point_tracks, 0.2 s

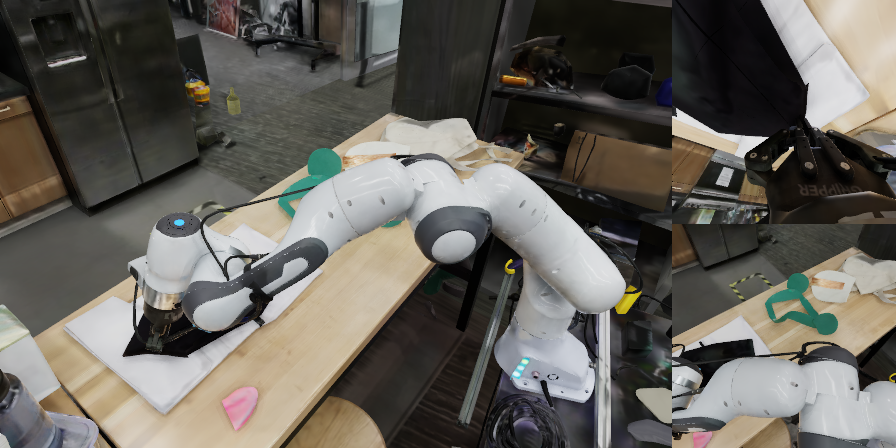R -375 255 928, -33 75 57, 5 62 -78, 9. Camera 838, 1 -78 -63
0: (164.0, 308.5, 0.860)
1: (159.6, 339.4, 0.940)
2: (156.0, 350.9, 0.917)

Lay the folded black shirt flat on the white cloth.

0: (164.7, 307.3, 0.861)
1: (159.9, 339.7, 0.938)
2: (157.4, 347.7, 0.922)
